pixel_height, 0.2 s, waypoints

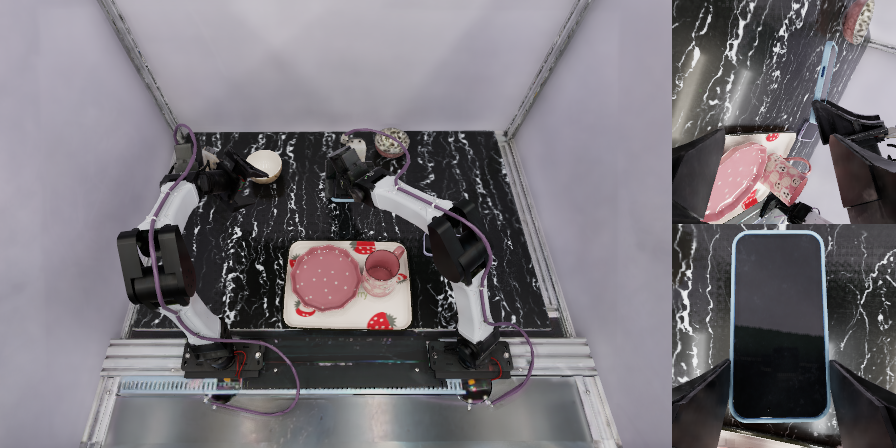R 12 862 613, -17 70 70, 98 15 9, 75. L -225 809 583, 54 63 57, 50 -78 39, 88. Camera 976, -1 87 50, 100 1 0

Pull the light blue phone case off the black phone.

R339176163518469507459 L260173196504507482500
